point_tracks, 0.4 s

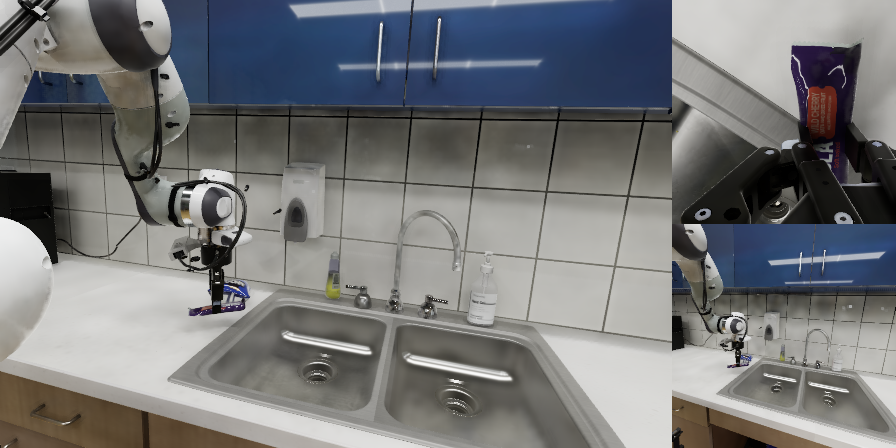R -309 212 846, -6 99 15, -37 -16 91, 29. Camera 433, 5 -99 -16
0: (216.5, 261.1, 0.828)
1: (216.8, 310.0, 0.824)
2: (216.0, 302.5, 0.869)

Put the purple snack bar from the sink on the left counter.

0: (184.1, 264.6, 0.818)
1: (184.7, 311.8, 0.827)
2: (185.2, 308.6, 0.845)
